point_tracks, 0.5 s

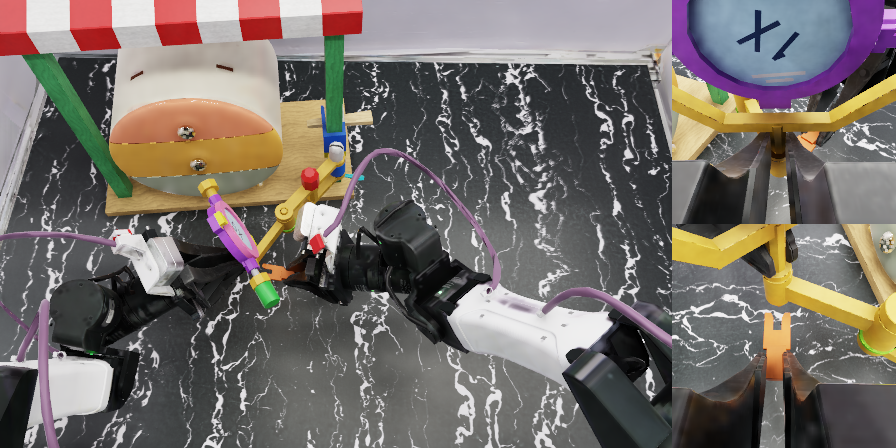R -58 66 796, -94 -3 34, 17 -90 40, 13. L -123 43 759, 86 -49 13, 50 79 -36, 11. Camera 853, 0 -44 -90
0: (379.0, 278.2, 0.755)
1: (290.3, 284.6, 0.789)
2: (295.3, 261.3, 0.802)
10: (155.9, 305.0, 0.743)
11: (245.7, 267.4, 0.753)
12: (235.1, 248.0, 0.764)

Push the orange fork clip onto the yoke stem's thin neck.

0: (373.6, 275.4, 0.750)
1: (285.6, 277.5, 0.786)
2: (288.6, 263.6, 0.794)
10: (156.0, 305.0, 0.743)
11: (243.9, 263.9, 0.755)
12: (237.1, 251.4, 0.762)
